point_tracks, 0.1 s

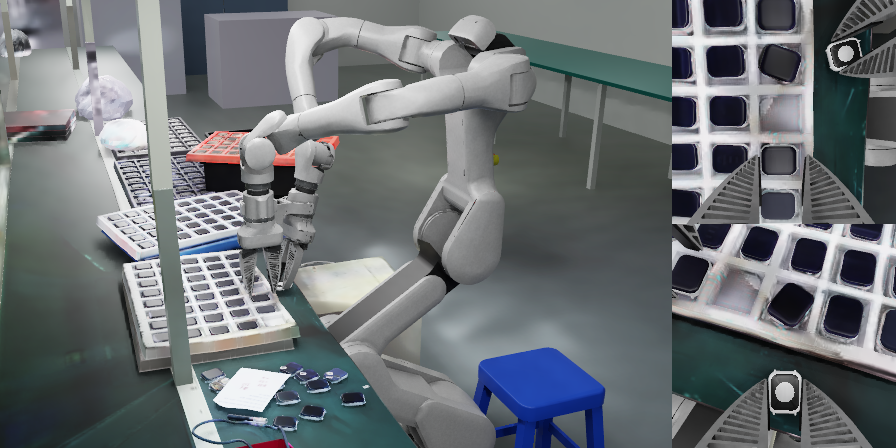R -138 145 2029, -25 95 16, -57 -28 77, 35. L -176 151 1868, 0 94 35, 95 -11 30, 47. Camera 861, 0 -94 -34
0: (293.3, 236.1, 2.009)
1: (287.7, 284.4, 2.008)
2: (276.6, 277.2, 2.050)
10: (259.7, 240.8, 1.826)
11: (275.2, 286.3, 1.878)
12: (247.5, 290.2, 1.858)

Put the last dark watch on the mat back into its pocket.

0: (292.4, 222.8, 2.006)
1: (287.3, 271.1, 1.997)
2: (277.5, 266.3, 2.037)
10: (265.7, 231.4, 1.808)
11: (279.9, 275.6, 1.869)
12: (252.3, 279.5, 1.848)
